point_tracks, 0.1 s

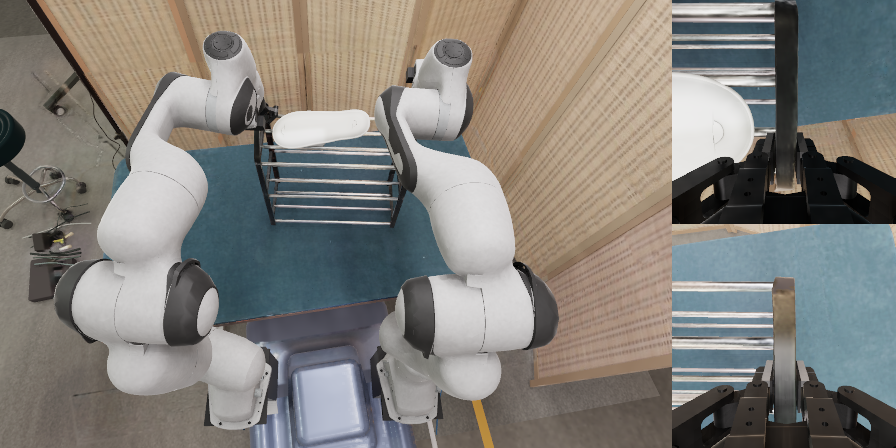R 206 -258 1003, -2 17 99, 100 2 2, 15. L -207 -268 996, -1 17 99, -100 -2 -1, 14. Camera 1204, 2 -46 -89
0: (424.2, 106.5, 0.885)
1: (406.5, 127.6, 1.003)
2: (419.4, 127.9, 1.004)
10: (248.2, 101.0, 0.878)
11: (251.8, 123.0, 0.996)
12: (264.4, 123.3, 0.997)

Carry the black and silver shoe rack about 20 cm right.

0: (426.0, 106.3, 0.885)
1: (410.9, 127.5, 1.003)
2: (418.3, 127.6, 1.004)
10: (250.0, 100.8, 0.878)
11: (255.9, 122.8, 0.997)
12: (263.4, 123.0, 0.997)
